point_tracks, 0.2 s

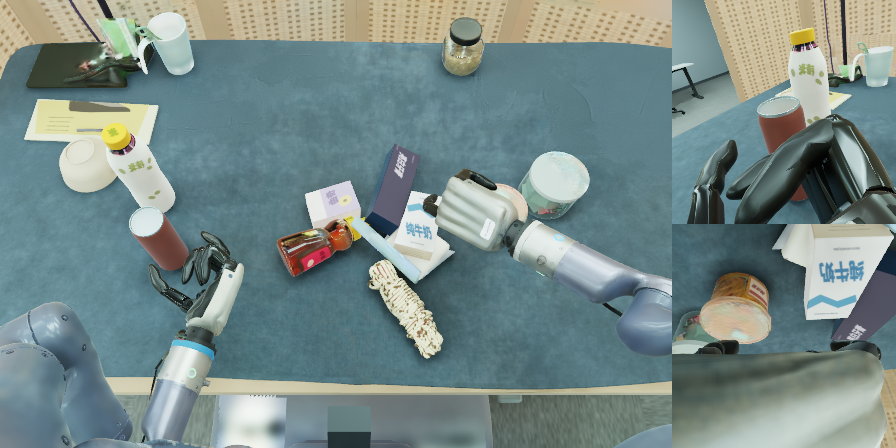R 203 -32 839, 15 -8 98, -96 -26 13, 85, tips -17 75 137, -23 147 143, -35 75 101, -46 77 80, -64 76 77. L -236 43 808, -71 -56 43, 70 -53 48, 82, tips 5 75 140, 15 147 146, 28 73 101, 37 82 77, 52 86 66. Camera 872, -2 -44 -90
0: (473.3, 207.4, 0.721)
1: (498.8, 212.0, 0.833)
2: (432.8, 194.8, 0.846)
3: (-0.017, 0.075, 0.137)
4: (-0.023, 0.147, 0.143)
5: (-0.035, 0.075, 0.101)
6: (-0.046, 0.077, 0.080)
7: (-0.064, 0.076, 0.077)
10: (229.4, 301.8, 0.757)
11: (207.3, 234.3, 0.832)
12: (150.2, 272.0, 0.784)
13: (0.005, 0.075, 0.140)
14: (0.015, 0.147, 0.146)
15: (0.028, 0.073, 0.101)
16: (0.037, 0.082, 0.077)
17: (0.052, 0.086, 0.066)

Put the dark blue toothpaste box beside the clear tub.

0: (464.2, 190.1, 0.714)
1: (489.3, 198.3, 0.826)
2: (425.2, 181.1, 0.838)
3: (-0.017, 0.074, 0.138)
4: (-0.023, 0.148, 0.143)
10: (228.9, 301.4, 0.756)
11: (207.9, 233.0, 0.833)
12: (148.0, 272.8, 0.781)
13: (0.005, 0.075, 0.139)
